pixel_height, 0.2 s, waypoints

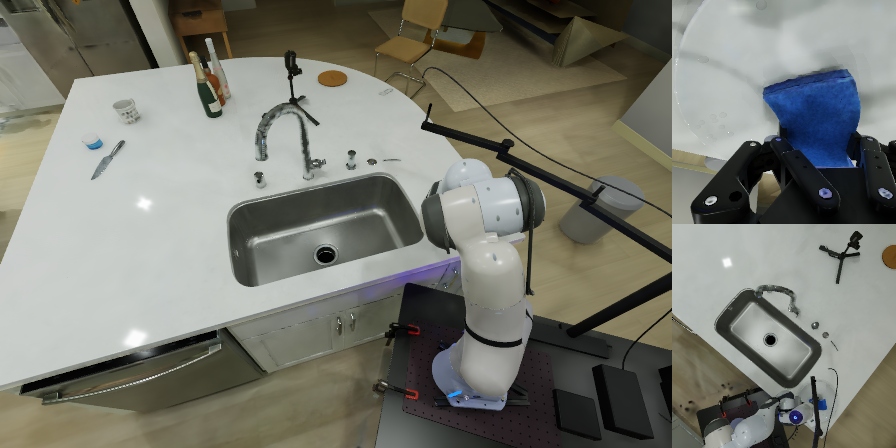R 513 947 777, 33 87 37, -74 0 67, 55. Camera 978, 0 80 60, 100 0 0

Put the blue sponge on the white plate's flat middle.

R466211030500500500520
